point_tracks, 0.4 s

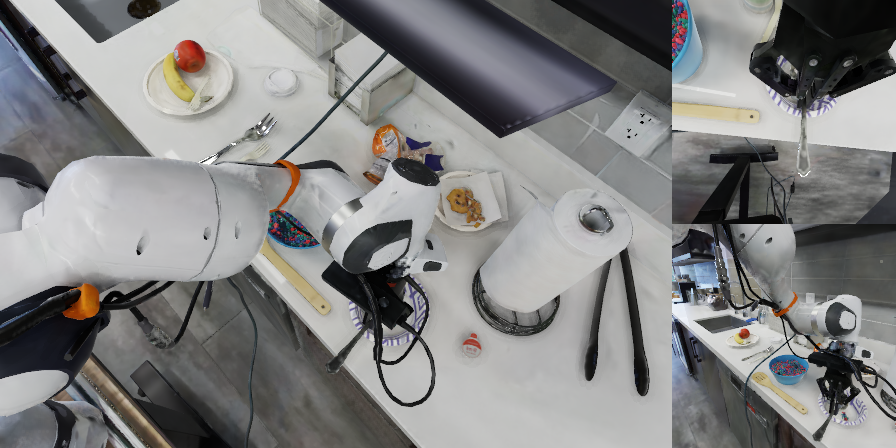R 65 178 840, -12 73 67, 76 50 -41, 12. Camera 876, 0 -45 -89
0: (383.7, 277.5, 0.760)
1: (364.4, 314.9, 0.847)
2: (377.9, 324.9, 0.834)

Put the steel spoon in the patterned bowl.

0: (390.1, 276.9, 0.765)
1: (372.7, 315.7, 0.850)
2: (381.3, 321.9, 0.842)
